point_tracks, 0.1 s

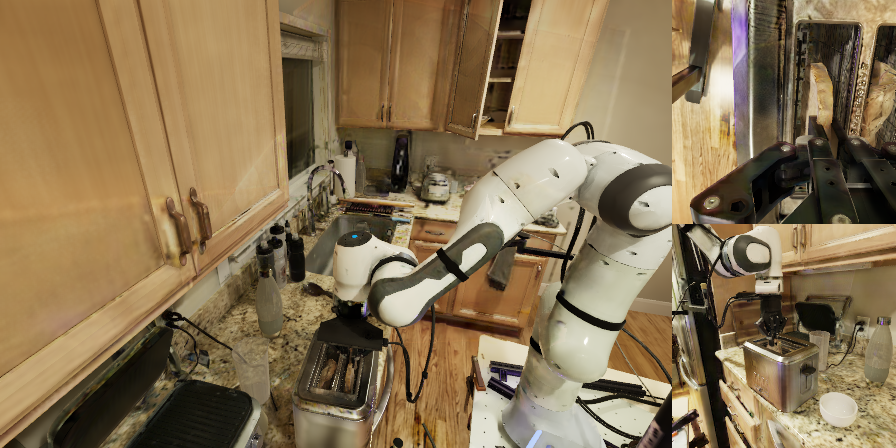R 36 337 791, 0 90 43, -98 -8 18, 9. Camera 848, 0 -90 -43
0: (351.7, 323.4, 0.740)
1: (356.4, 362.0, 0.789)
2: (344.9, 360.1, 0.794)

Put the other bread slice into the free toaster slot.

0: (351.1, 321.5, 0.738)
1: (357.8, 360.8, 0.785)
2: (343.1, 358.6, 0.792)
